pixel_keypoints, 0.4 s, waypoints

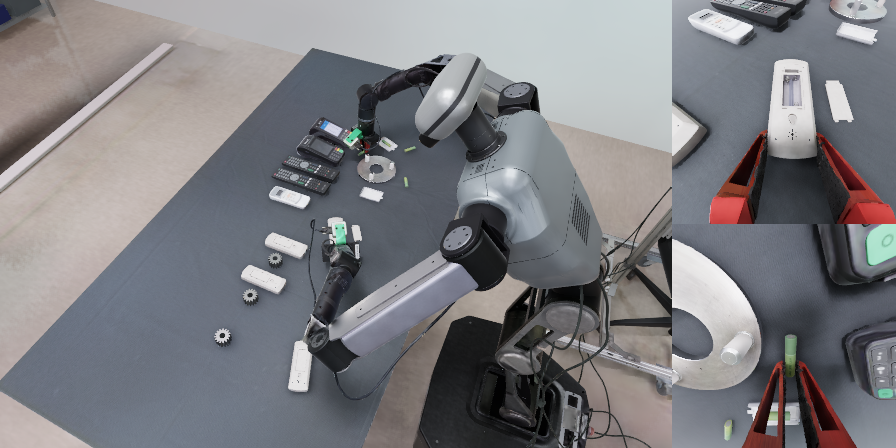R 109 -276 1735, 0 64 77, -65 -58 49, 9. L 8 72 1449, -8 -16 98, 100 -7 7, 48. Camera 1167, 0 -64 -76

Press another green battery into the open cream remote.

R528343456528386460526381459 L506549500507535499499535501
